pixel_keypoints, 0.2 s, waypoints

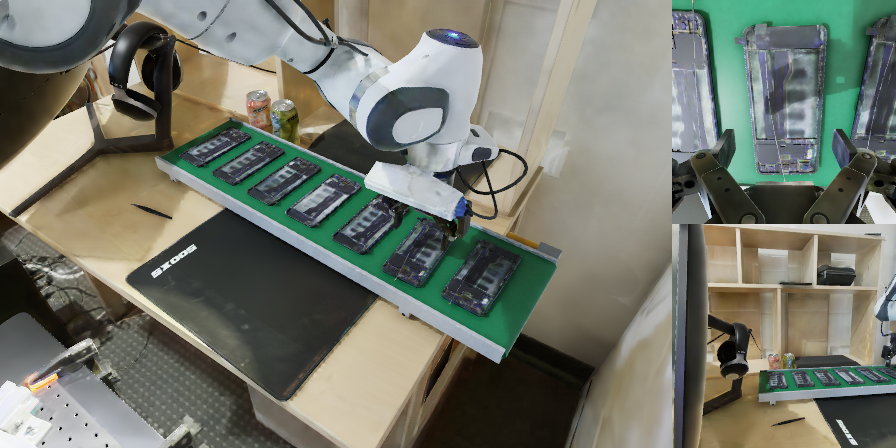R 147 23 802, 1 74 67, 81 39 -44, 88. Camera 646, -1 -74 -67

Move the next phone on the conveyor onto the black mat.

R594451529558513526615550525
